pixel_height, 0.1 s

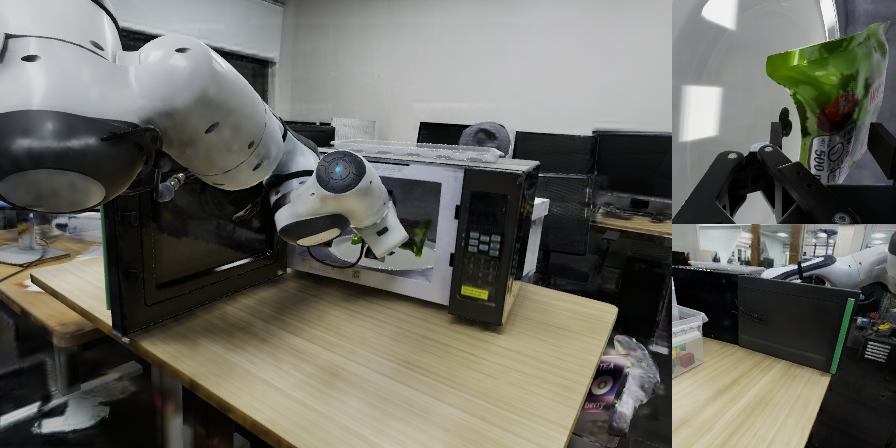R 123 231 899, 34 48 81, 18 -88 44, 66. Camera 311, 1 23 97, 100 -5 0

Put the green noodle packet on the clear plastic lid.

R392238075501499499499
